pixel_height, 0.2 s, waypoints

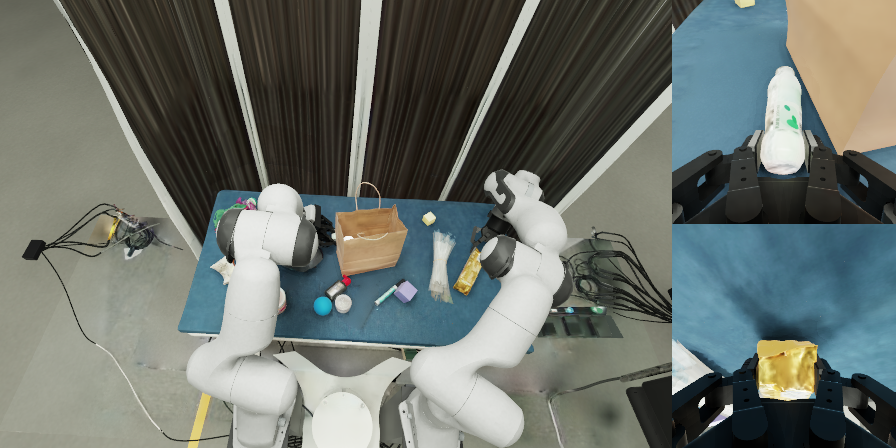R 542 1197 625, -40 72 -57, 83 2 -56, 41. L 13 1209 703, 79 61 0, 0 0 -100, 35. Camera 1229, 1 85 53, 100 -1 0

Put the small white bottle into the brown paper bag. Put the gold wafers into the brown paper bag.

R482253048500500500460 L336236033499500501466
